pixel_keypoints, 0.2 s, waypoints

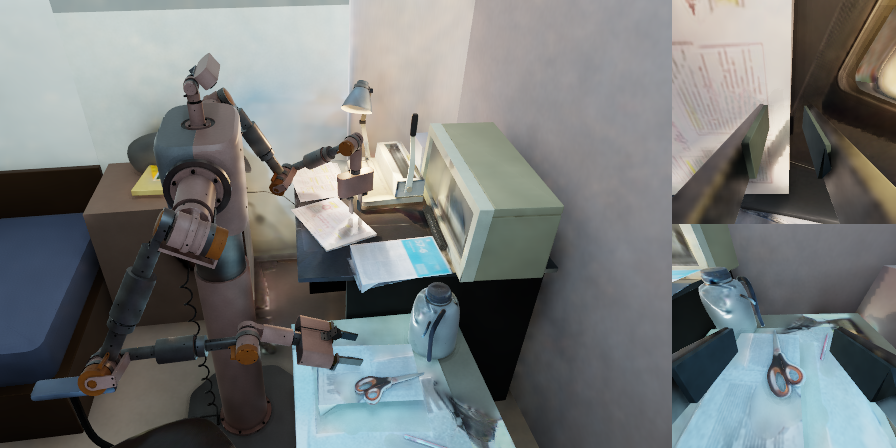R 50 331 1318, 92 24 30, 12 57 -81, 78. L 74 -59 1923, 1 83 56, 88 -28 39, 28. Camera 1071, 0 -83 -56

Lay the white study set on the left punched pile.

R477675500516665500522708500 L519438500523476499515480502
